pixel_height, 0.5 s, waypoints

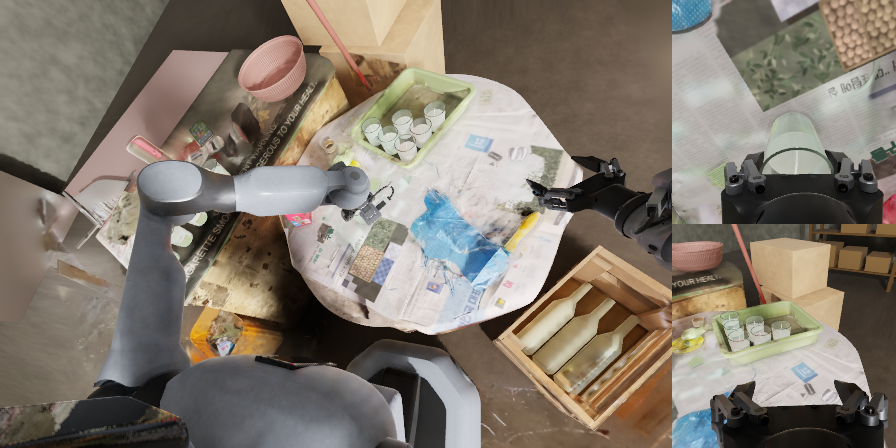R 212 597 340, -30 47 83, 94 0 35, 89. L -242 818 447, -20 94 29, -83 -1 -56, 69. Camera 868, -33 84 42, 93 37 0

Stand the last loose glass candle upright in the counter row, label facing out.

R550170271500500500501 L359208064500500500478
